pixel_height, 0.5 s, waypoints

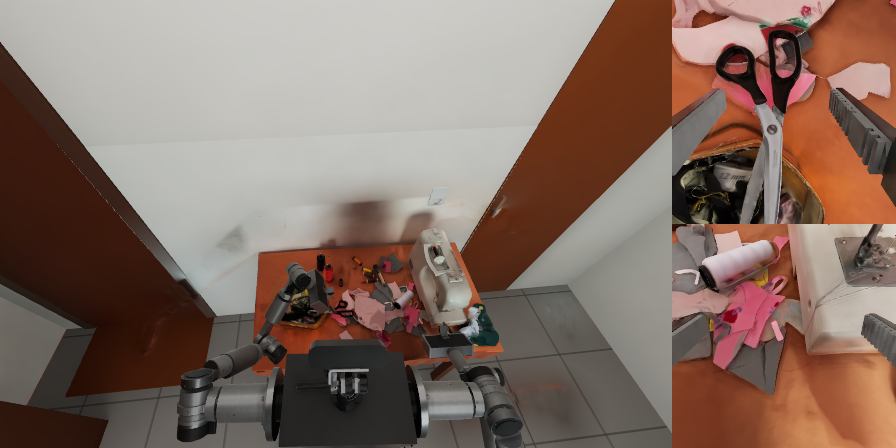R 412 1152 429, -4 63 78, 100 -1 6, 92. L -4 1151 519, 47 88 -4, 17 -13 -98, 61. Camera 1274, 1 76 65, 100 -1 0

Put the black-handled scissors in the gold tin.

R433325124500500500500 L336307076491493498501
